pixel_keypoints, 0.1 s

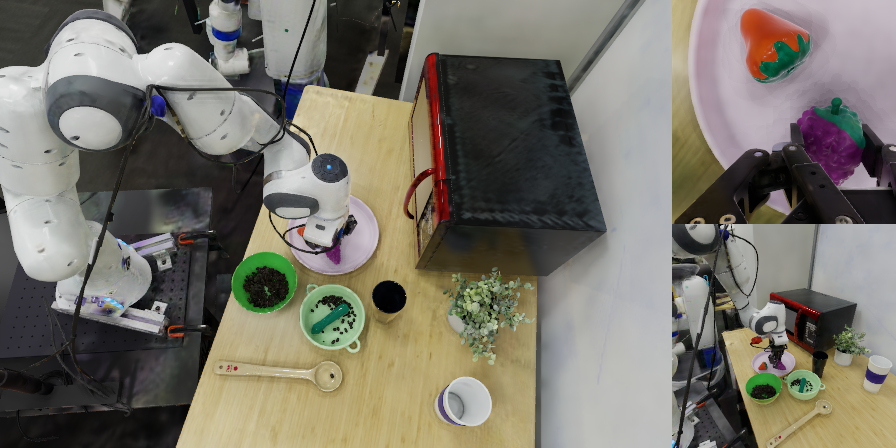R -16 53 1125, -1 46 89, 91 -37 20, 43. Camera 1056, 1 -46 -89

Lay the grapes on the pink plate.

R499500505494534508503529501
